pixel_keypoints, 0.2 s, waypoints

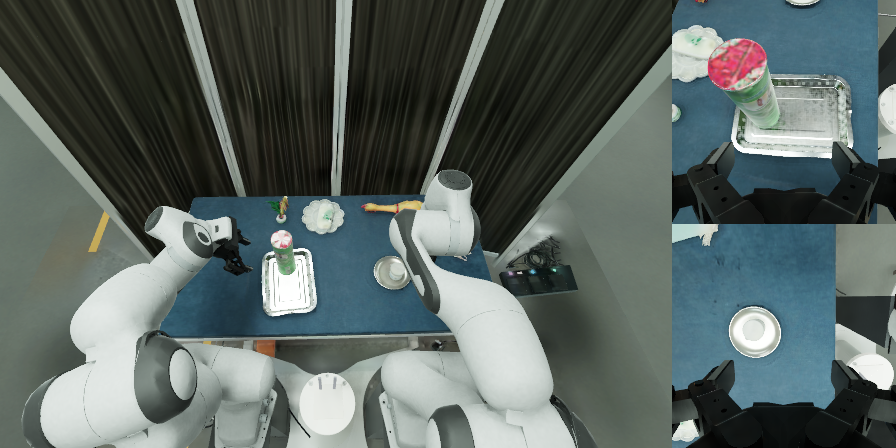R 245 82 1004, -1 54 84, -3 84 -54, 85. L -274 100 1091, 49 34 80, 20 85 -49, 85. Camera 1185, 2 -57 -82

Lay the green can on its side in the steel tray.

L384538532418570525413527523
